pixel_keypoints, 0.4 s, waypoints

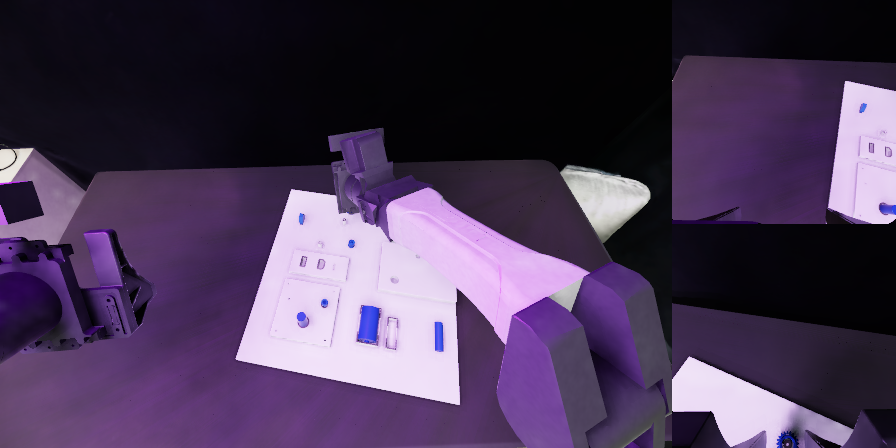R 34 -52 623, -18 -28 94, 97 -19 12, 32. L -255 83 328, -6 -27 96, 100 -7 4, 74. Camera 554, 0 -52 -85

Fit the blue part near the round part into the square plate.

R569491414529474430562464434 L172730501322602501239612501
